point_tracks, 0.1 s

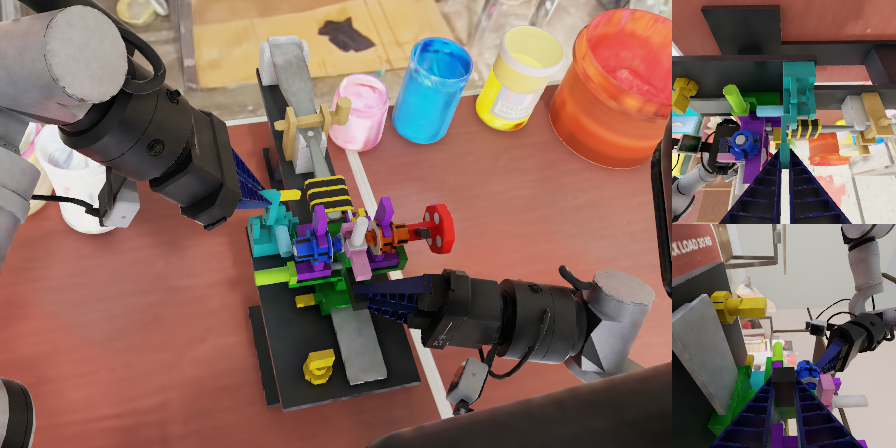R 26 80 732, -99 -8 -11, 14 -53 -84, 20. L -80 -27 714, 46 35 82, -25 -83 50, 9. Camera 856, 14 -53 -83
0: (465.9, 303.9, 0.746)
1: (357.0, 304.5, 0.749)
2: (363.0, 288.4, 0.716)
10: (189.5, 150.1, 0.616)
11: (258.9, 188.4, 0.721)
12: (264.1, 210.1, 0.707)

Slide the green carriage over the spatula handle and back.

0: (465.5, 302.6, 0.746)
1: (358.1, 298.2, 0.742)
2: (361.1, 290.2, 0.726)
10: (224.8, 137.8, 0.613)
11: (278.2, 185.7, 0.720)
12: (282.5, 203.3, 0.709)
